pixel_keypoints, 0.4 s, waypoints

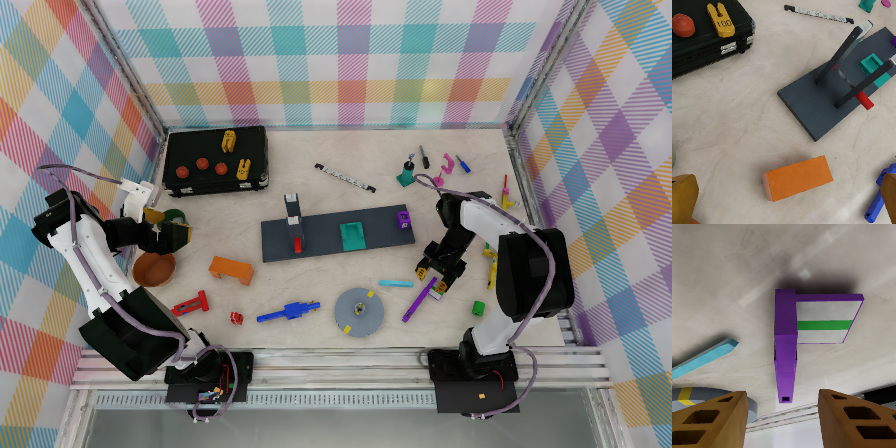R 233 143 958, -27 74 62, 78 54 -32, 35. L -351 -1 836, 54 -16 82, 82 30 -48, 93. Camera 960, -1 -50 -87

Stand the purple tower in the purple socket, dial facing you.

R614538504582579504603601502
